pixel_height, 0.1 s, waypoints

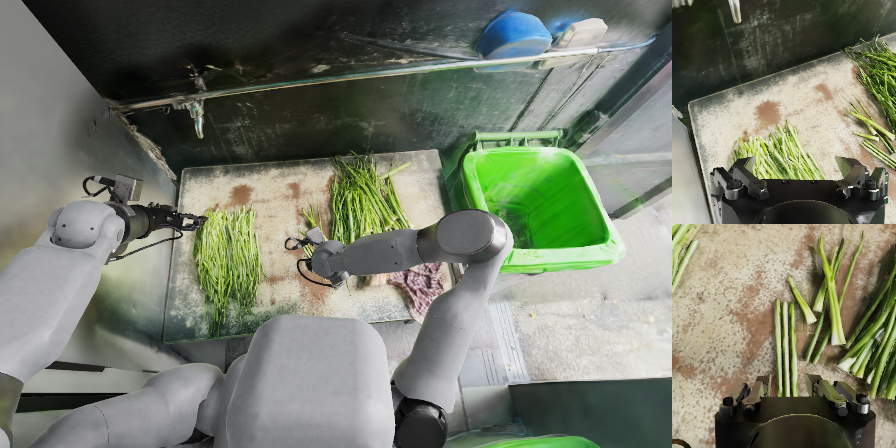R -53 1076 355, -17 94 29, 86 0 51, 37. L -355 775 379, 19 84 51, 95 -3 -31, 88. Camera 1112, 1 91 41, 100 -1 0

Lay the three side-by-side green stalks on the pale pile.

R316261029500500500501
